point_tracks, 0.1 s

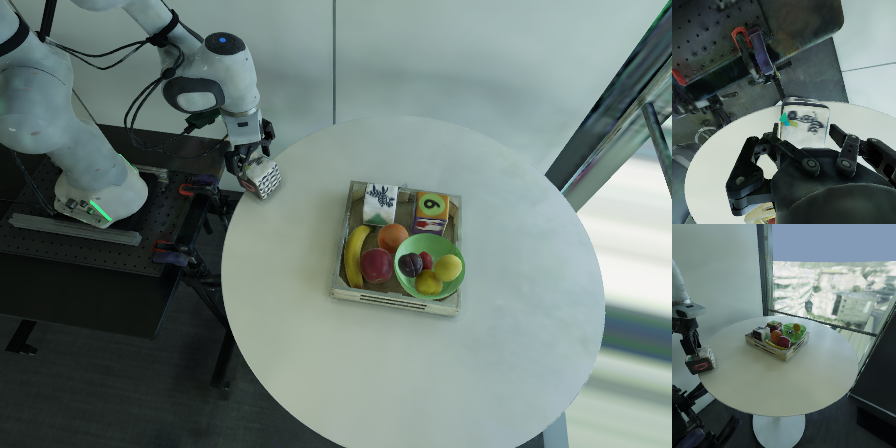R -205 -145 1014, -2 52 85, 55 -70 44, 88. Camera 874, 1 -52 -86
0: (247.1, 132.8, 0.911)
1: (241.2, 180.7, 0.990)
2: (268.6, 153.4, 1.038)

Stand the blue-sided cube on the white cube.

0: (249.1, 137.6, 0.922)
1: (243.5, 184.3, 1.002)
2: (270.9, 156.8, 1.048)
